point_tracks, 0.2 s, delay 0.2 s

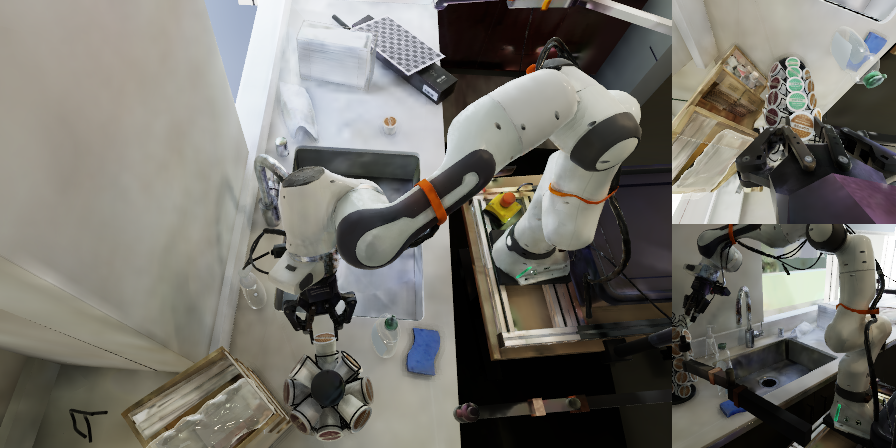R -24 220 850, 8 86 50, 99 -12 7, 44. Camera 1162, 0 -45 -89
0: (318.1, 287.7, 0.790)
1: (307.8, 337.9, 0.848)
2: (340.0, 333.3, 0.852)

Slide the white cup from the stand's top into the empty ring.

0: (317.7, 287.8, 0.802)
1: (318.6, 339.6, 0.852)
2: (330.3, 337.8, 0.854)
